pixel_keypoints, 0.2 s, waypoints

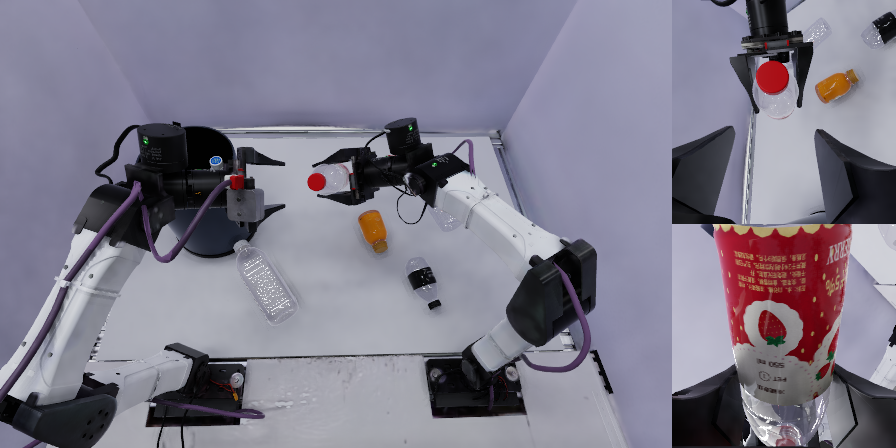R -26 -89 702, -85 3 52, 13 98 16, 52. L -97 -65 594, 92 -7 39, -1 98 18, 65. Camera 856, 1 -52 -85

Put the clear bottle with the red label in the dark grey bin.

R541426501486423507489447498 L368444498444481500442401498
